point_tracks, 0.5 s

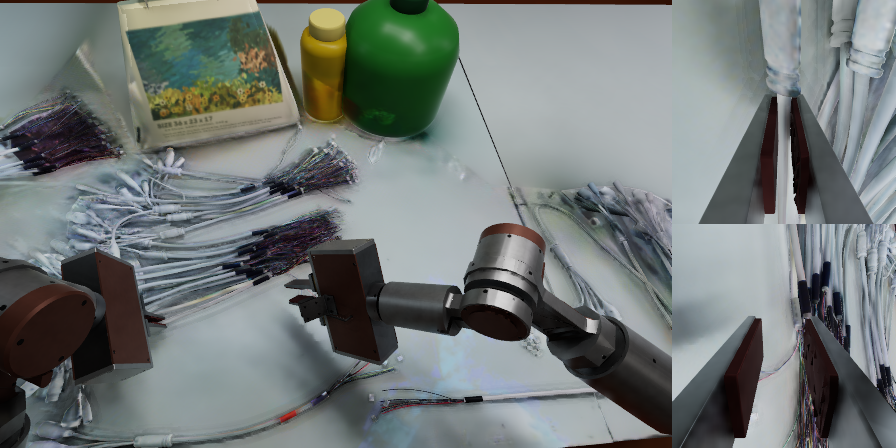R -61 107 531, -72 6 69, -23 -96 -15, 19. L -287 160 540, 2 37 93, -39 -85 35, 5. Camera 587, 4 -50 -87
0: (355.1, 298.9, 0.448)
1: (300.1, 303.7, 0.534)
2: (293.9, 280.4, 0.528)
10: (106.4, 315.4, 0.428)
11: (153.9, 317.0, 0.544)
12: (157.0, 332.2, 0.535)

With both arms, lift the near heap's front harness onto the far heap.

0: (331.3, 285.6, 0.485)
1: (277.4, 291.6, 0.563)
2: (269.9, 270.3, 0.552)
10: (105.5, 315.3, 0.428)
11: (153.4, 318.4, 0.543)
12: (155.9, 330.5, 0.536)
